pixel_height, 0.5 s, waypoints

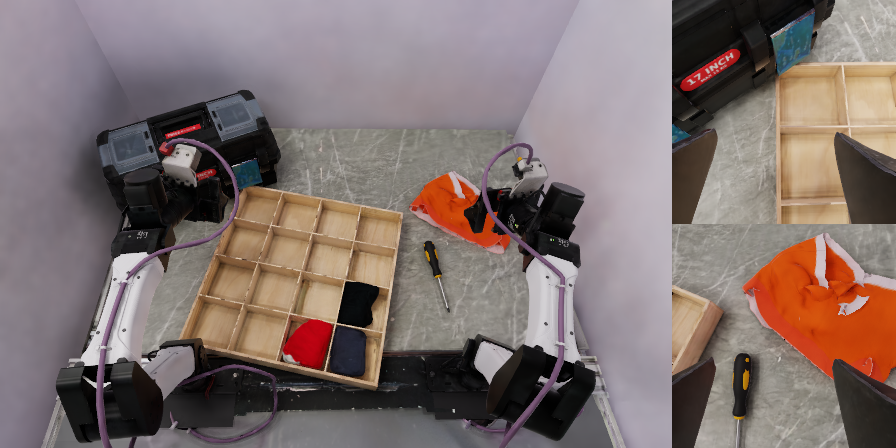R 346 753 496, -26 46 85, 96 14 22, 89. L -279 733 517, 24 41 88, 97 -3 -25, 89. Camera 956, 1 86 52, 100 -1 0

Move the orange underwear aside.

R486205187488481486500
